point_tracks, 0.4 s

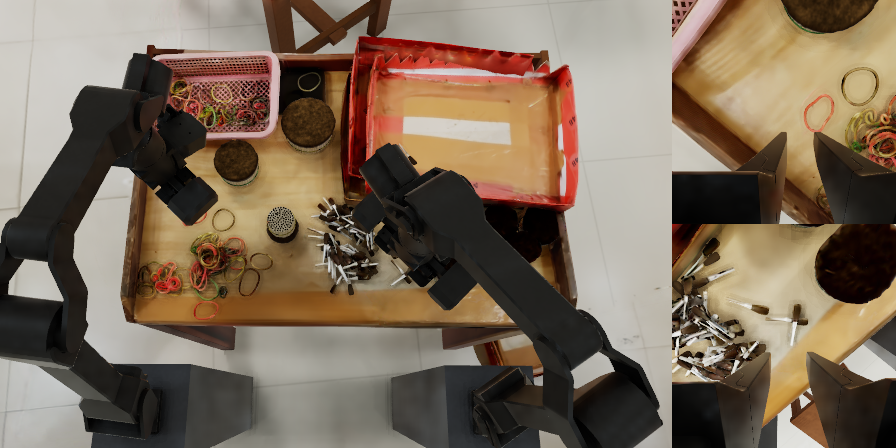R 104 52 804, -1 29 96, 69 69 -20, 23. L -255 -59 850, 0 27 96, 73 66 -19, 18. Camera 882, 2 -30 -95
0: (418.6, 237.8, 0.689)
1: (395.3, 249.0, 0.809)
2: (416.4, 269.7, 0.800)
10: (147.7, 156.0, 0.735)
11: (181.5, 194.1, 0.846)
12: (165.3, 178.5, 0.854)

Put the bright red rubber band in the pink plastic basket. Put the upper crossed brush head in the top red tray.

0: (414.4, 254.4, 0.719)
1: (393.9, 262.1, 0.839)
2: (411.0, 284.8, 0.829)
10: (152.2, 174.4, 0.748)
11: (182.7, 211.2, 0.859)
12: (168.3, 194.7, 0.867)
